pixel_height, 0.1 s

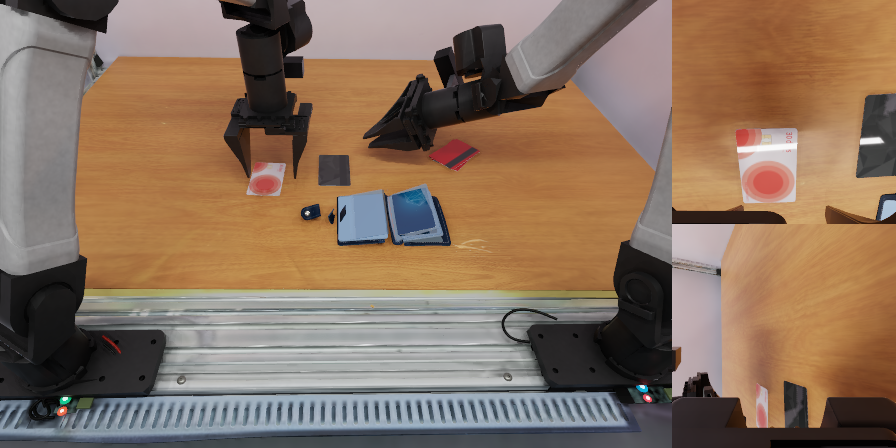R 69 371 561, -79 47 38, 51 86 -2, 17. L -93 387 496, 4 100 -2, 100 -4 -4, 71. Camera 425, 2 71 70, 100 -2 0

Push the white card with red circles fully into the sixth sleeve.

R373140054500500500501 L261178028499500504501
